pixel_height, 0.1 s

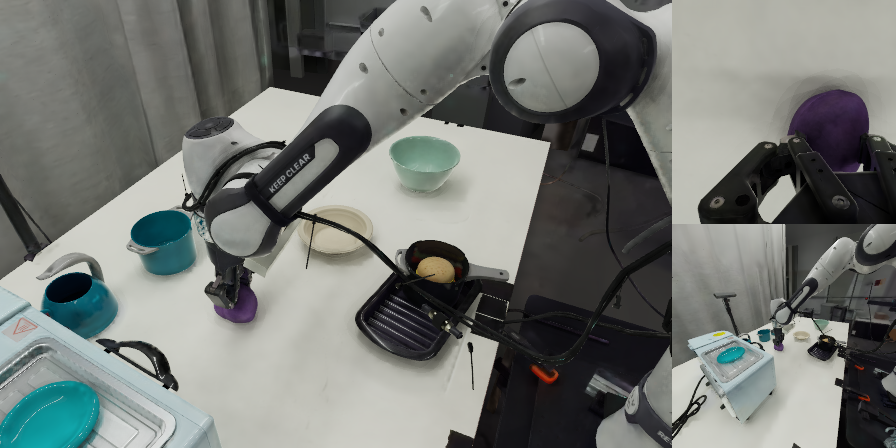R -172 654 599, 0 100 0, -36 0 -93, 39. Camera 682, 0 62 78, 100 0 0

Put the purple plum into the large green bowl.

R240296040500500500461
